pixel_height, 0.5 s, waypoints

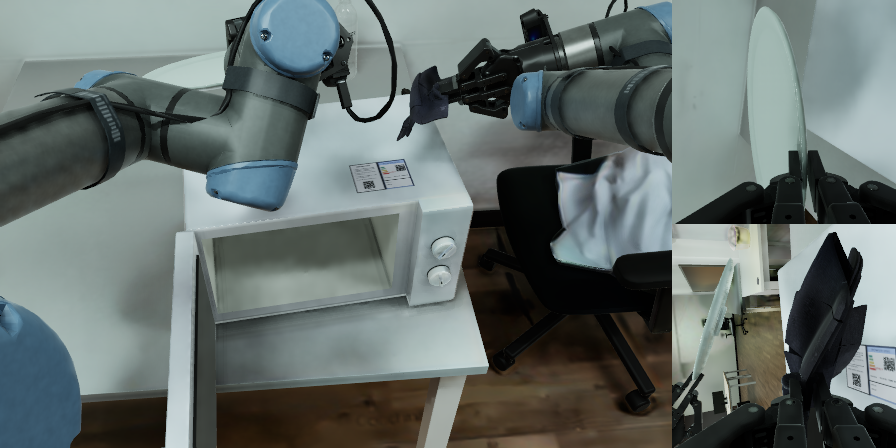R 160 571 802, -93 37 4, 37 93 -1, 11. L -124 488 717, -29 64 71, 26 77 -59, 8. Camera 961, 0 73 69, 100 0 0

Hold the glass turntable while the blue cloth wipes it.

R443095390500500500489 L319106435503490502492
